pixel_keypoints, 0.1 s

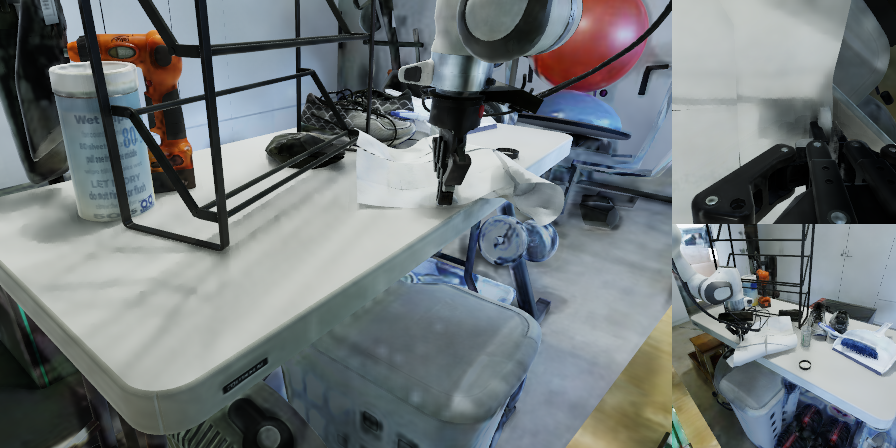R 175 -45 726, -2 90 43, 3 43 -90, 9. Camera 280, 1 -91 -42

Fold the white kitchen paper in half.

R621287497610400491613406502
